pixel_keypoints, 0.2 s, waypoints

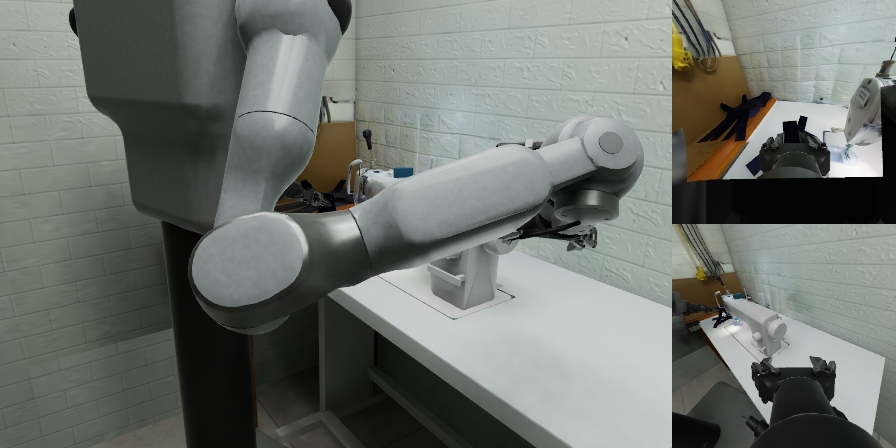R 320 34 782, 20 32 93, 97 9 -23, 89. L -35 -60 1427, 60 23 76, 73 22 -65, 38. Camera 483, 0 -95 -31

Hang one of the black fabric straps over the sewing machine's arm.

L469416497500446495489441492
